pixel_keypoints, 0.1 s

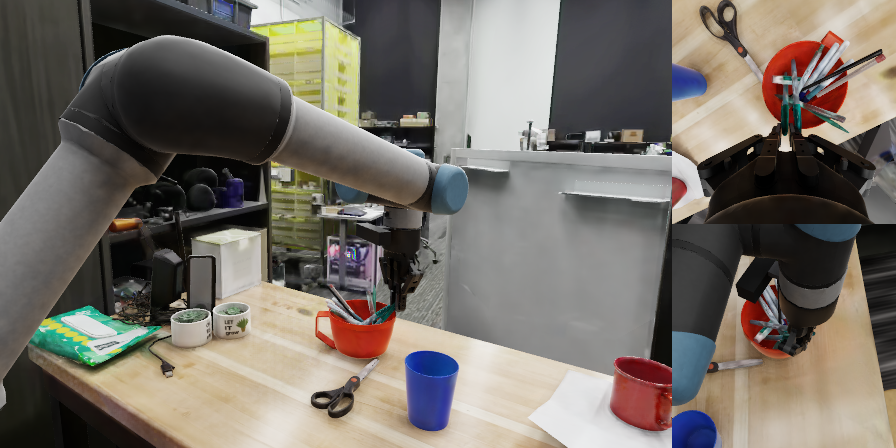R 126 155 893, -2 98 19, -41 -18 89, 12. Camera 426, 2 -98 -19

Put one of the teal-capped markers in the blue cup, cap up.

R567522501568610507562606496
